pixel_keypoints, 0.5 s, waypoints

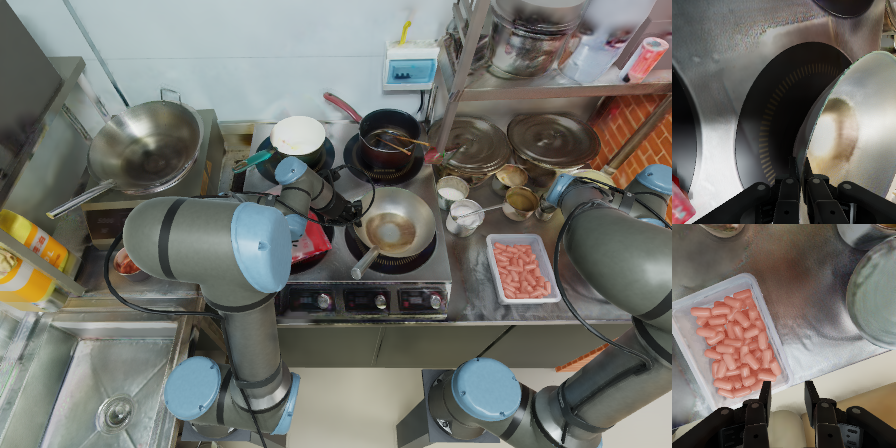R 690 78 1069, 2 56 83, 94 28 -21, 35. L 63 -2 1144, 58 39 71, 81 -39 -45, 5. Camera 1183, -2 -55 -84

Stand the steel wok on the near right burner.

R770507500737538499754545501 L498474501528495497515504505
